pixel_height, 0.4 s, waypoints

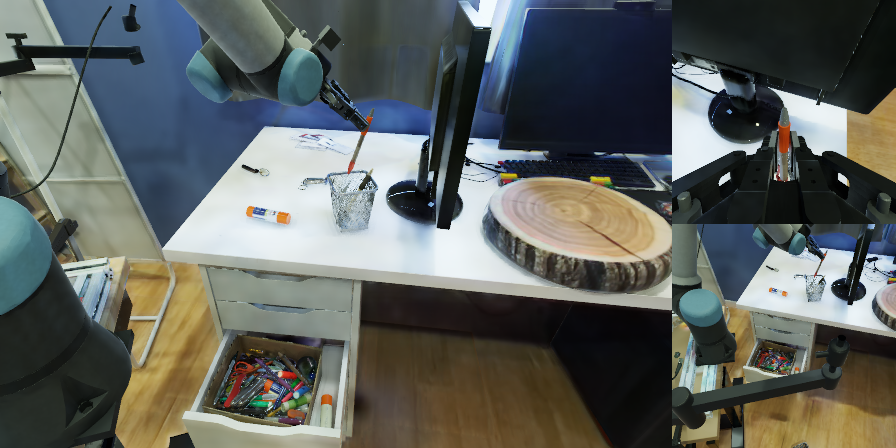R 48 243 707, 72 69 1, 7 -6 -100, 10. Camera 490, 1 57 82, 100 -1 0

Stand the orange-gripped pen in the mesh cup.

R356155174500500500490
